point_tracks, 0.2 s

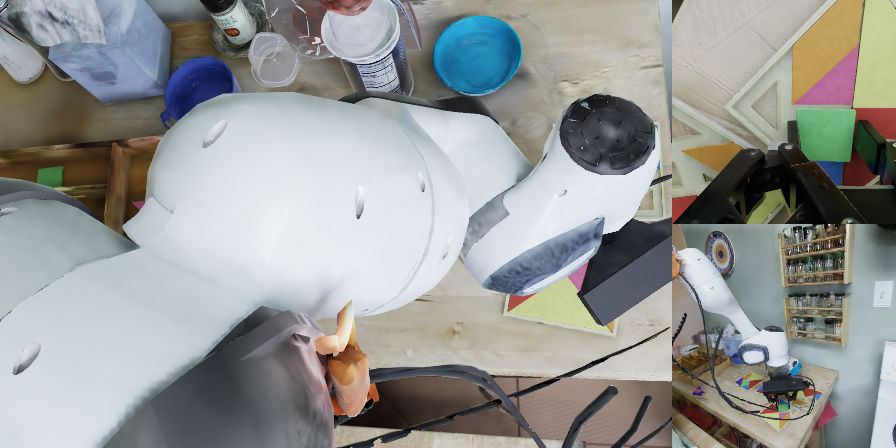R 281 33 822, 23 29 93, -83 56 3, 46. Camera 856, -23 -29 -93
0: (579.8, 221.9, 0.711)
1: (592.6, 235.6, 0.821)
2: (547.0, 266.4, 0.823)

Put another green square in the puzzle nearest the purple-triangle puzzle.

0: (581.3, 222.2, 0.711)
1: (594.1, 235.9, 0.822)
2: (548.3, 266.9, 0.824)
